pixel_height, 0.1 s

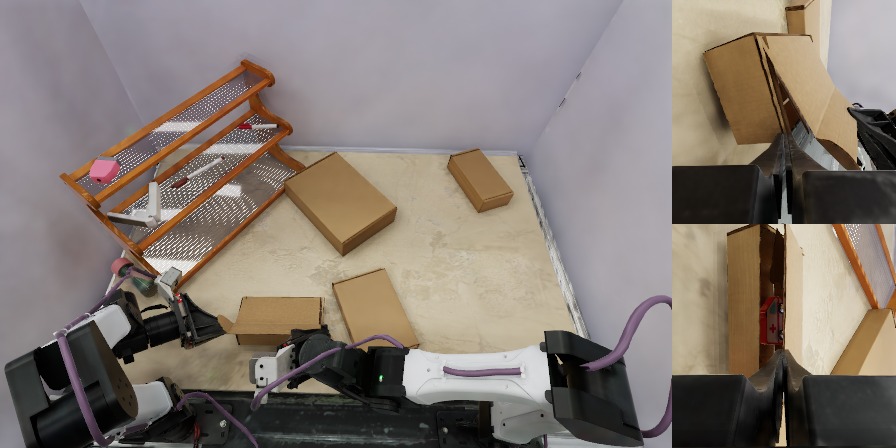R -78 725 235, -73 51 46, 0 -68 74, 2. L -228 775 272, 83 31 46, 35 -94 0, 0. Camera 856, 0 83 56, 100 0 0

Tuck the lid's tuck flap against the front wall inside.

R294335129500500499499 L227324083500499499500
